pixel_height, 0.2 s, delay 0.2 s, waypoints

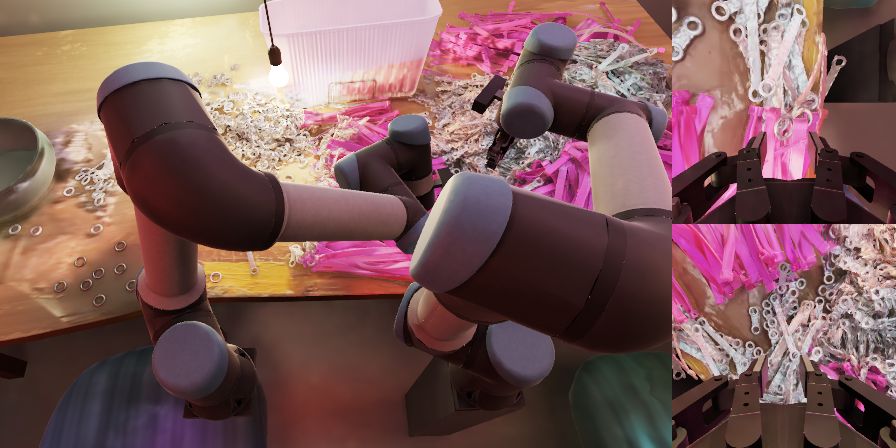R 341 720 599, 0 100 0, 61 0 79, 30. L 180 843 459, 19 93 -32, 2 -33 -95, 38. Camera 942, -2 86 51, 100 2 0

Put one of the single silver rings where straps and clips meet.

R497157221500500500501 L387216162527500517499
